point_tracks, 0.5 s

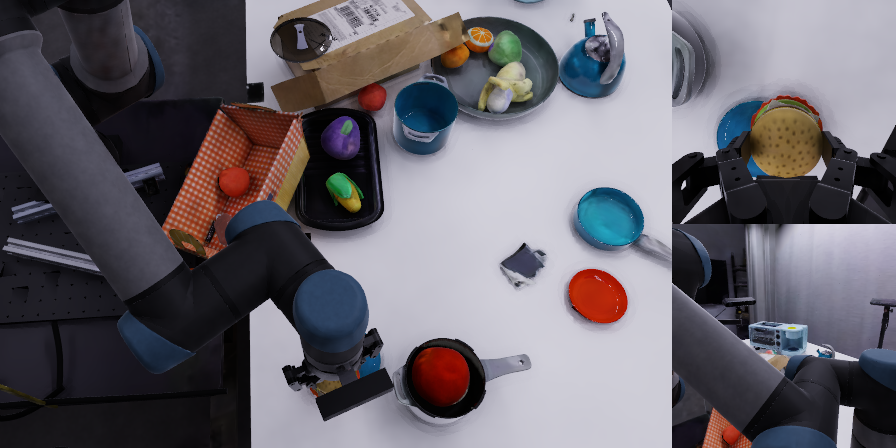R -3 213 854, 0 45 89, -92 36 -17, 60. Camera 926, -1 -45 -89
0: (333.1, 349.7, 0.746)
1: (358.9, 360.0, 0.861)
2: (308.3, 382.1, 0.847)

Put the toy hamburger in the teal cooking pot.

0: (333.6, 338.6, 0.725)
1: (347.2, 356.4, 0.836)
2: (321.5, 367.6, 0.829)
